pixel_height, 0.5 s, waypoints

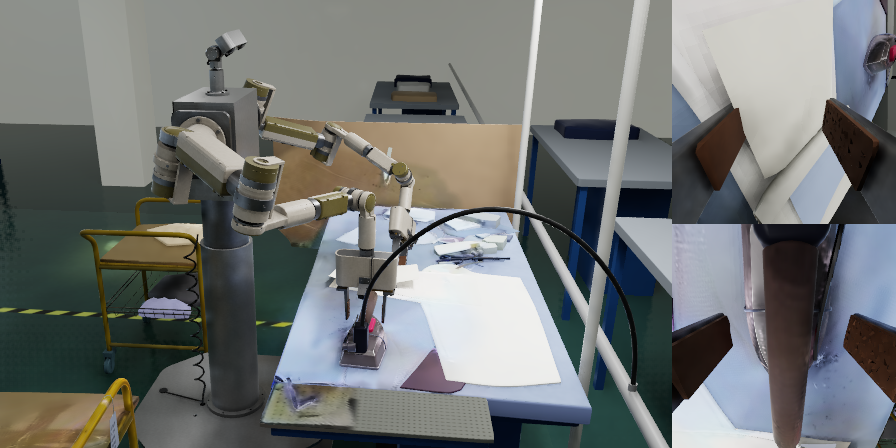R 75 775 1453, 0 100 0, -98 0 20, 84. L 202 829 1908, -14 71 -69, -42 -67 -61, 55. Camera 869, 0 34 94, 100 0 0

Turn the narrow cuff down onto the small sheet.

R366315094500500500501 L396257059494529472501
